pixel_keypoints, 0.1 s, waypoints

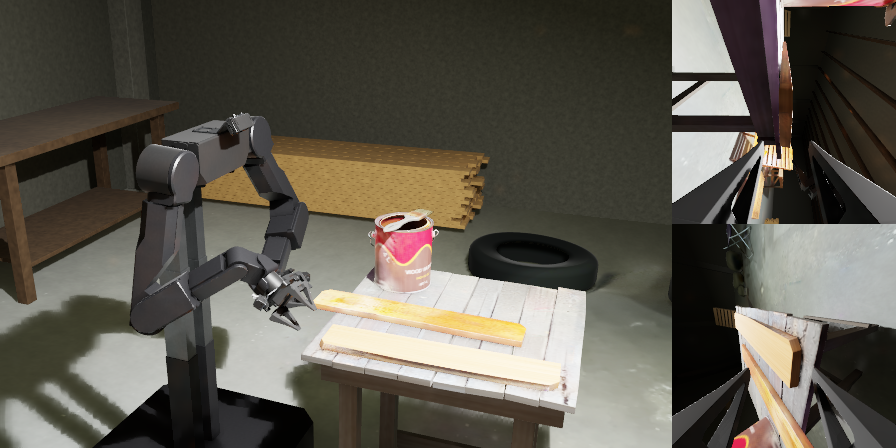R -79 230 1737, 71 67 -21, -55 71 44, 71. L -80 203 1992, 78 21 -58, 0 -94 -33, 51. Base. Camera 888, 0 -94 -34

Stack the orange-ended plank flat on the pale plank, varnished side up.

R435587499478620496457657500 L441590500472591500472621499 B500500500
